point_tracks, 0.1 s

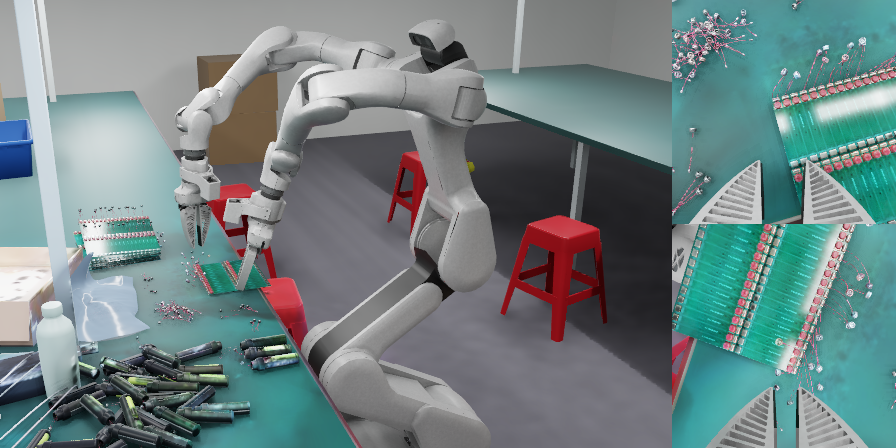R -383 49 2080, -5 94 35, -75 20 -64, 19. L -240 144 1926, -33 90 30, -8 -34 94, 38. Base. Camera 830, 0 -94 -34
0: (195.8, 200.4, 2.038)
1: (202.5, 240.4, 2.092)
2: (190.3, 243.4, 2.067)
10: (255.4, 238.6, 1.890)
11: (241.8, 276.1, 1.953)
12: (241.0, 285.4, 1.899)
base: (0.000, 0.000, 0.000)

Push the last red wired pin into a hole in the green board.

0: (197.8, 201.9, 2.040)
1: (203.3, 240.4, 2.101)
2: (191.2, 244.0, 2.074)
10: (255.4, 238.6, 1.890)
11: (241.8, 276.0, 1.953)
12: (240.9, 285.5, 1.898)
